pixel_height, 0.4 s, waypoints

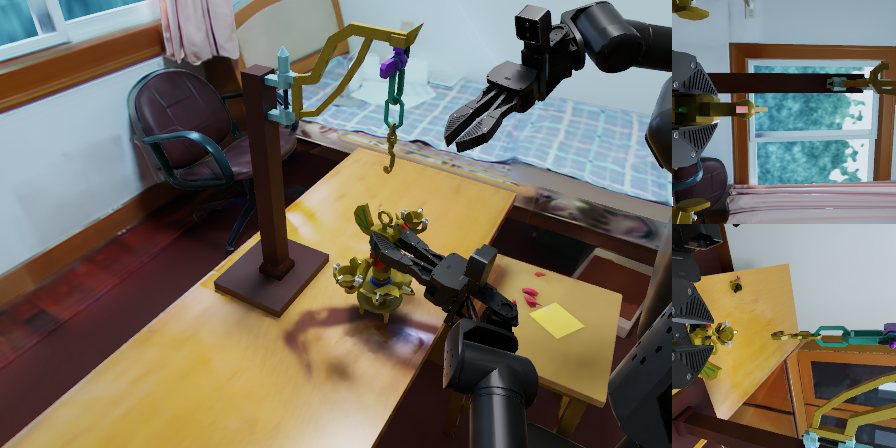R 206 397 752, -72 42 -55, -60 0 80, 21. L 82 561 692, -76 -16 62, 63 1 77, 24. Camera 760, 0 61 79, 100 0 0

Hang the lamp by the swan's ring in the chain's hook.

R457140363 L379218254502500500476
